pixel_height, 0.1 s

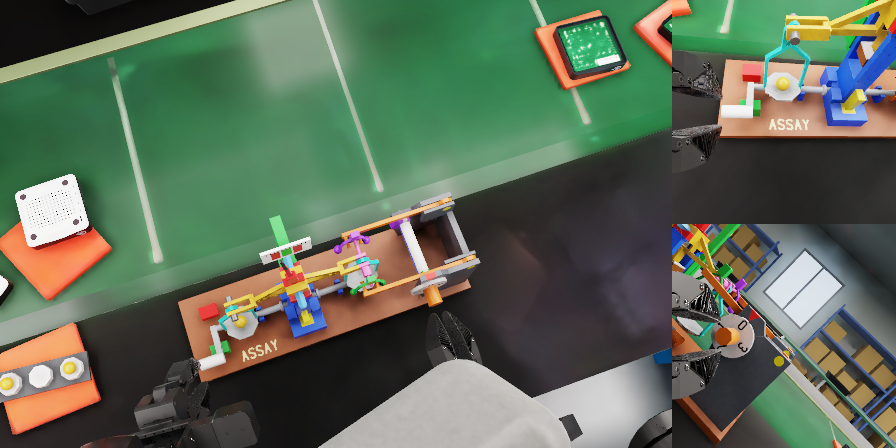R 153 1031 167, -33 0 94, 67 70 24, 27. L -202 1066 89, 9 86 51, 30 46 -84, 26. Camera 1142, 0 96 29, 100 0 0

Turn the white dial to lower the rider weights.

R441318110501500499509 L199377076500500500501
